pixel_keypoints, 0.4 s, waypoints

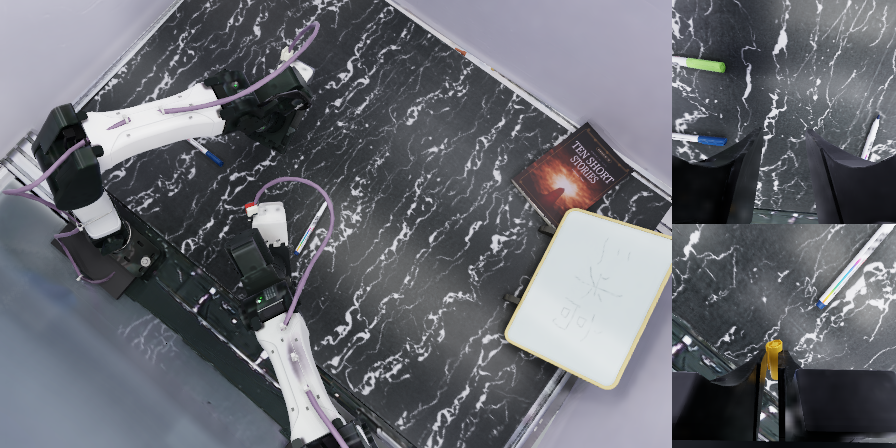R -122 81 1021, -11 -31 94, 99 -11 8, 12. L -116 -169 1043, 17 -13 98, 88 47 -9, 40. Camera 1101, 0 -17 -99

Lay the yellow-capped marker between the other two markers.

R442613477438551470449555472 L429393497462404497432381498
